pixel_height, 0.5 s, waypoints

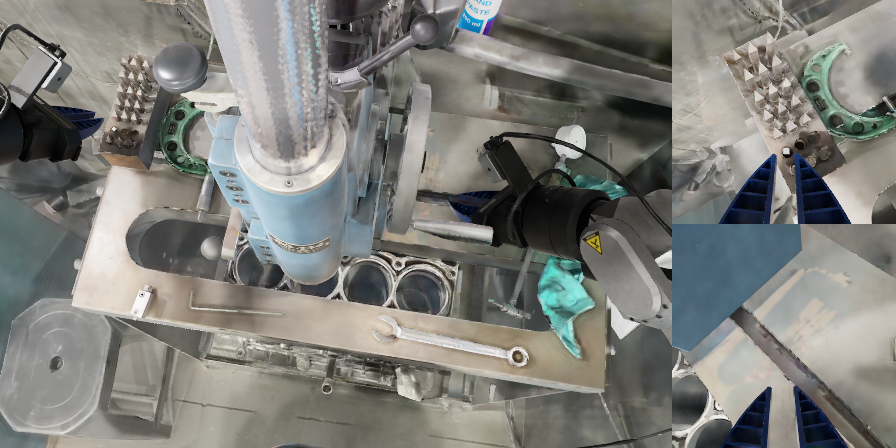R 191 821 302, -50 75 43, 77 15 62, 16. L -364 762 412, 38 77 51, 80 0 -60, 13. Camera 878, 0 95 31, 100 0 0

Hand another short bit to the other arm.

R493159030496521476499 L091121116500500500499
